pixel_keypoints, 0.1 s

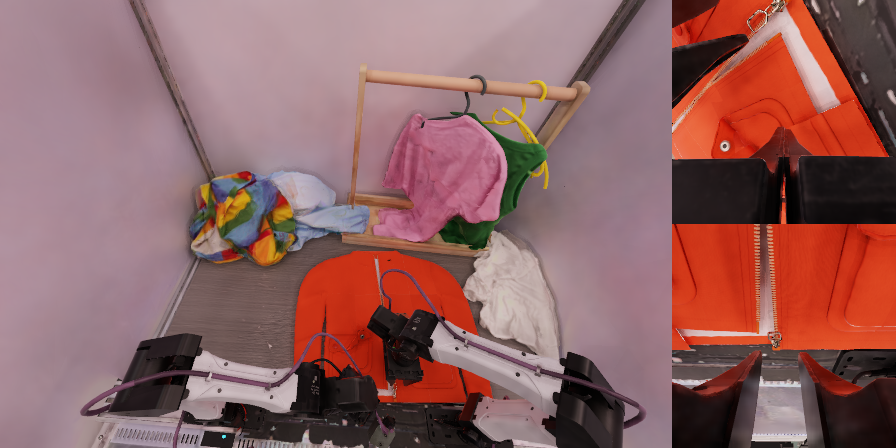R 160 399 677, -2 66 75, 100 2 0, 32. L 65 400 675, 59 38 71, -52 85 -2, 0. Camera 832, 1 -65 -76

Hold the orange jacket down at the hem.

R573714499554732498572732497 L500734496525735495529725494
